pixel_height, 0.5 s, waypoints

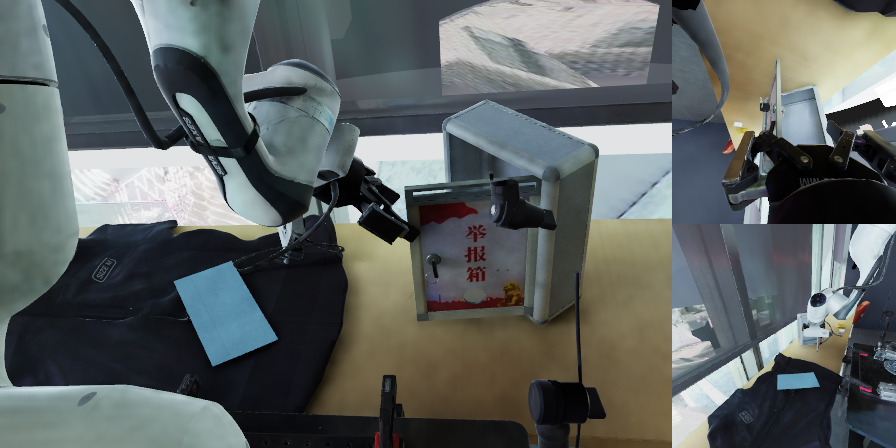R 25 549 731, 65 74 18, -23 -3 97, 88. Camera 739, -8 60 80, 99 14 0

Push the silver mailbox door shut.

R419186189497496499500
